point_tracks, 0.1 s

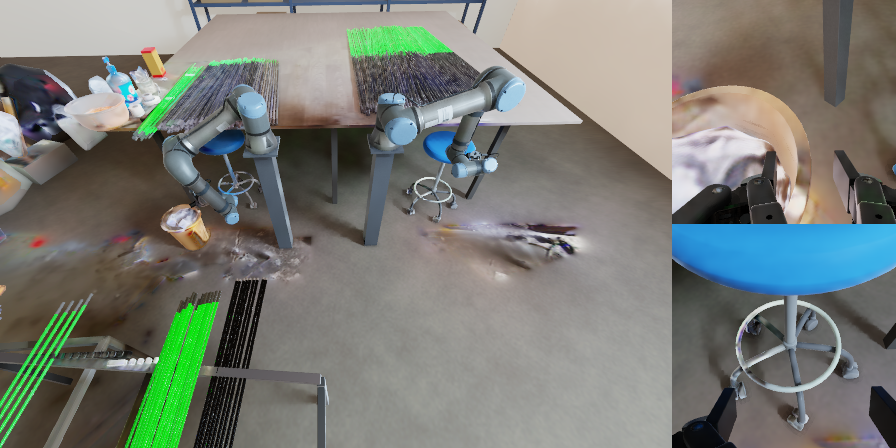R 755 -310 1622, -1 -7 100, 100 -1 1, 88. L -910 -139 1747, -66 5 75, 63 -49 60, 41. Camera 759, 0 -65 -76
0: (470.3, 170.4, 1.503)
1: (451.4, 173.1, 1.622)
2: (469.0, 172.9, 1.623)
10: (202.2, 200.7, 1.657)
11: (201.2, 200.8, 1.765)
12: (192.5, 204.9, 1.729)

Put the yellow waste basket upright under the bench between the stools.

0: (470.3, 170.4, 1.503)
1: (451.4, 173.1, 1.622)
2: (469.1, 172.9, 1.623)
10: (201.7, 201.3, 1.668)
11: (200.4, 201.5, 1.774)
12: (192.4, 205.3, 1.741)
